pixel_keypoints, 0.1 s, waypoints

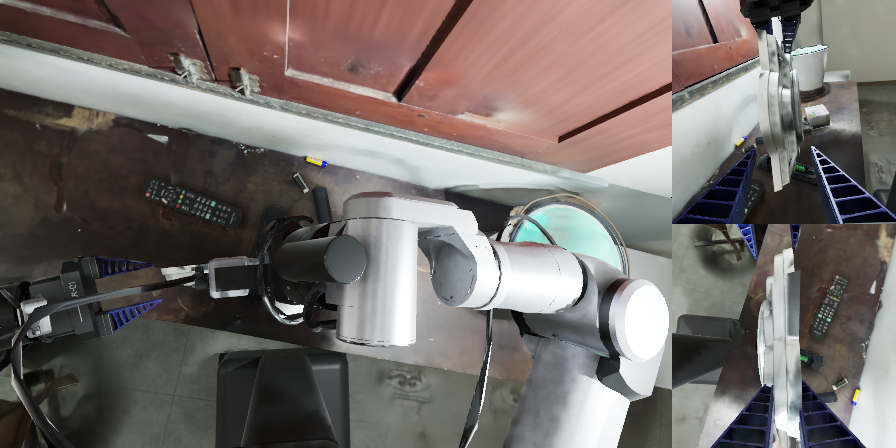R -110 61 554, -57 11 81, -11 -99 6, 21. L -290 94 580, 95 -19 26, 18 98 9, 55. Camera 871, 15 -13 -98

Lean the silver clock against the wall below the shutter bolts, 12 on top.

R473546509426567494426546495 L207623482302630483290556484
